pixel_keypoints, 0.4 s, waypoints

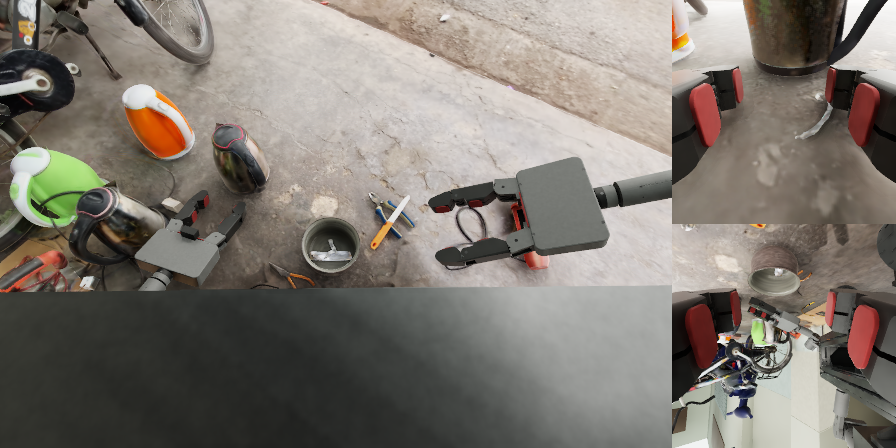R 239 15 735, -85 22 48, 0 91 -42, 106. L -358 -66 1012, 26 -67 70, 94 33 -4, 106. Base. Camera 927, 0 -41 -91

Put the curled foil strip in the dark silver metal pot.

R660492498600473499607548499 L366506501405478501368458501 B500500500
